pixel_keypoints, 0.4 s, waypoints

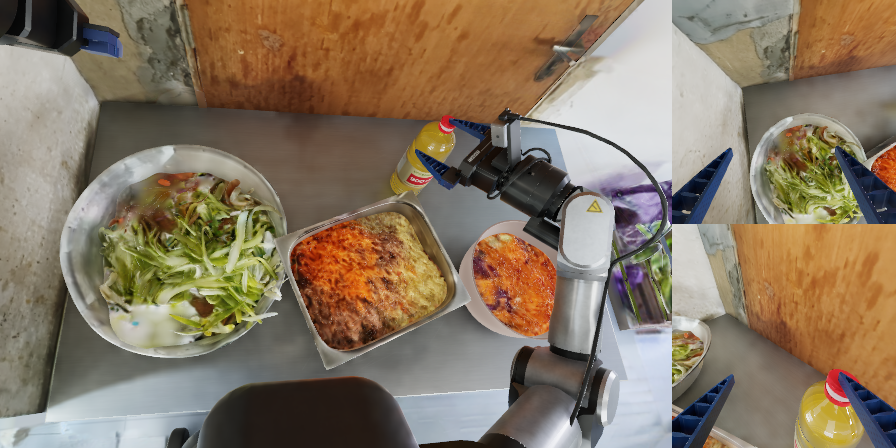R 192 -160 747, -72 -54 45, 69 -63 35, 101. L -315 -213 471, -10 -21 97, 98 13 13, 101. Camera 886, 16 -36 -92

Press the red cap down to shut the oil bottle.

R657421508581404508619350508
